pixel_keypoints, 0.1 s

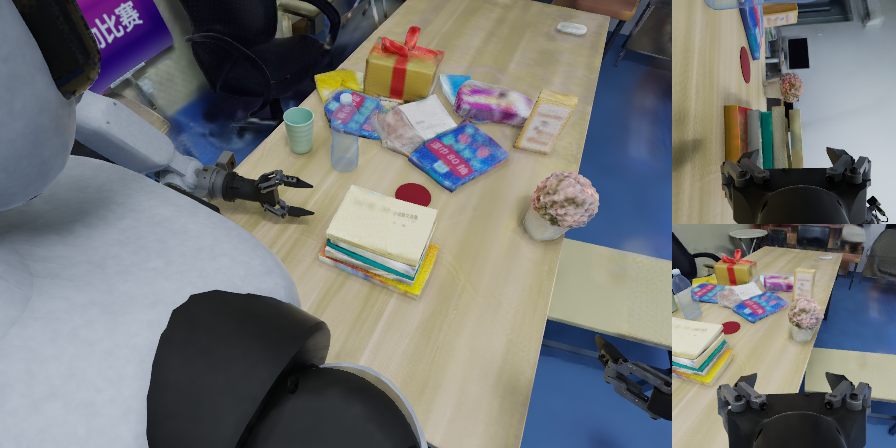R 369 146 458, 14 -29 95, 99 11 -11, 90. L -53 -51 807, 98 17 -10, 2 -58 -81, 90. Camera 719, 0 -61 -79

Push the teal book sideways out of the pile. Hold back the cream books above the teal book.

L427459510479449514479496511
